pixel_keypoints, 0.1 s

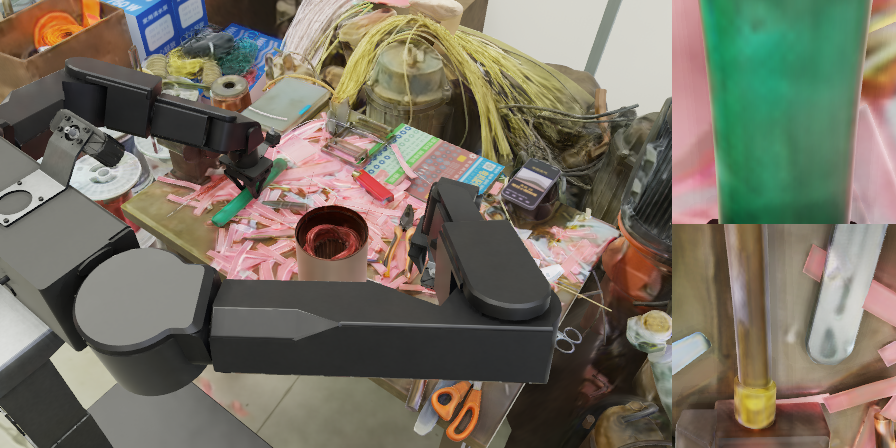R 175 82 998, 0 68 73, -92 -28 26, 58. L -191 -75 1321, 0 68 73, 81 42 -40, 34. Camera 930, 0 -68 -73

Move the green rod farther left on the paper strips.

R613499500626584499580561501 L409388500427459498404441502
